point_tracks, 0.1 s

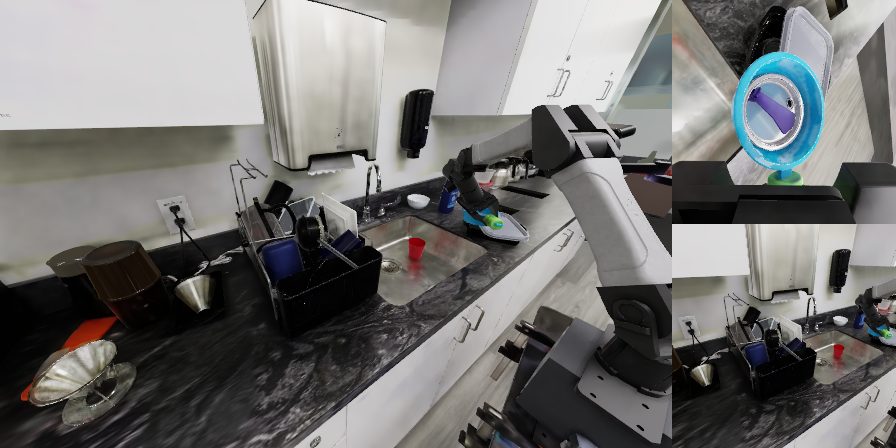R 523 -13 712, 66 57 49, 75 -56 -36, 34. Camera 620, -1 -88 -47
0: (478.5, 198.0, 0.652)
1: (482.0, 224.6, 0.721)
2: (498.1, 215.6, 0.702)

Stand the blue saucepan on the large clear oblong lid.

0: (483.4, 190.6, 0.644)
1: (489.9, 214.2, 0.713)
2: (496.1, 210.9, 0.705)
